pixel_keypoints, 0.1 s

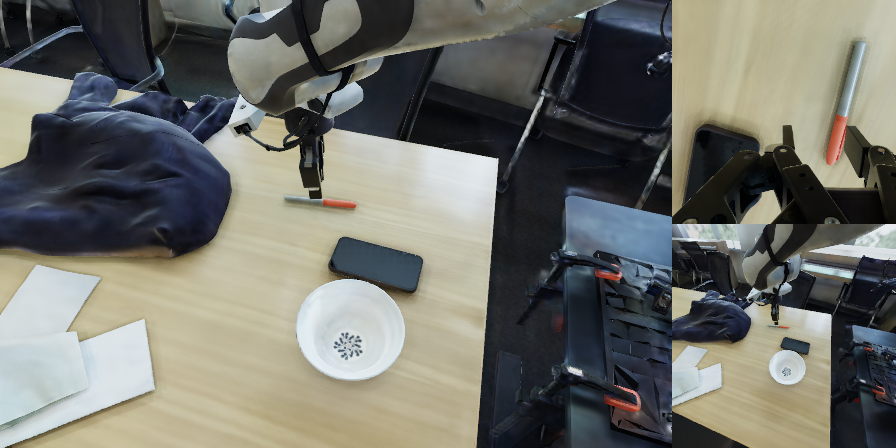R -34 -68 718, 5 71 70, 4 -70 71, 44. Camera 578, 0 -66 -75

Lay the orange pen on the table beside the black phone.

R475350525477457527482419527
